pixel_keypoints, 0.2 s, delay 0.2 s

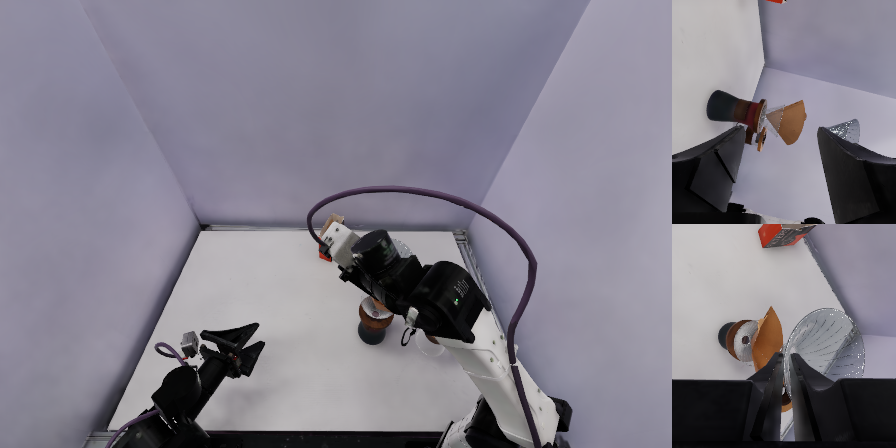R 71 95 567, -26 -13 96, 60 -80 5, 4. L -197 271 656, 36 -52 78, -5 -84 -53, 66. Camera 876, 0 -69 -72

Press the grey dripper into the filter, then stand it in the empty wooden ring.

R557606523529579518534569518 L386738500416650503423681497
